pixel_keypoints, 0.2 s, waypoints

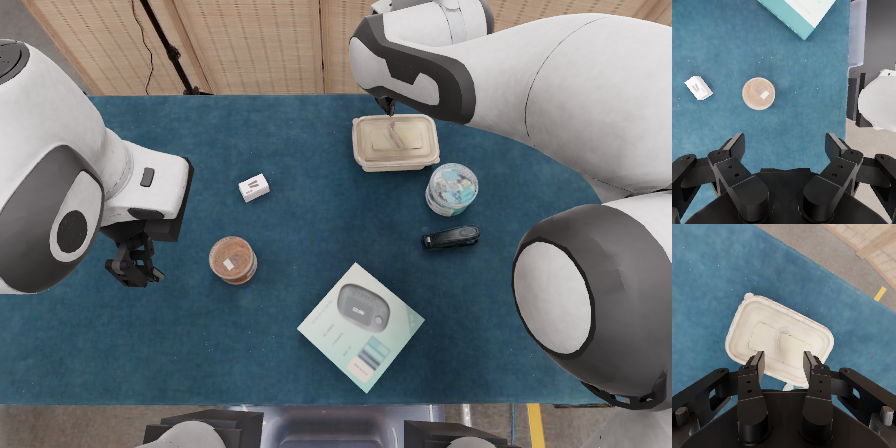R 127 -237 809, 3 33 94, 88 -46 13, 42. L -241 28 578, 1 41 91, -6 91 -41, 85. Camera 849, 0 -36 -93

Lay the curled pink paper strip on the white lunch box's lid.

R573257491549334488578313492
